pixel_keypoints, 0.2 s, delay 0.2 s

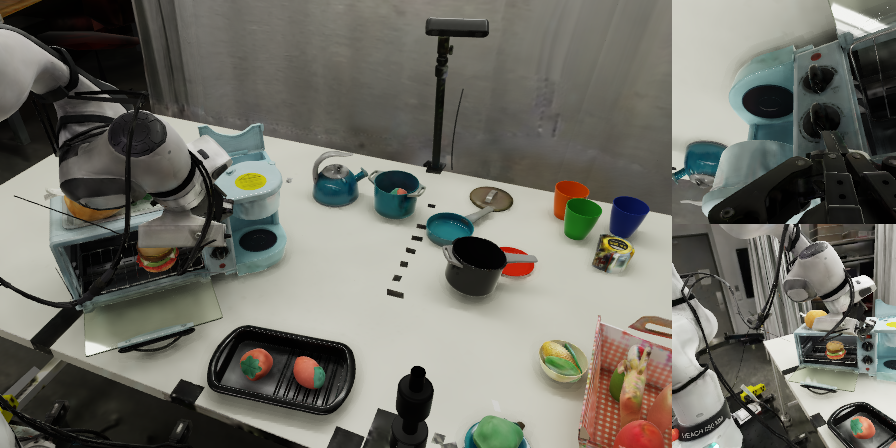R -239 -6 993, 5 33 94, -100 1 5, 1. Camera 783, 0 -80 -60

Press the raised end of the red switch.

R355457516377493514369493514
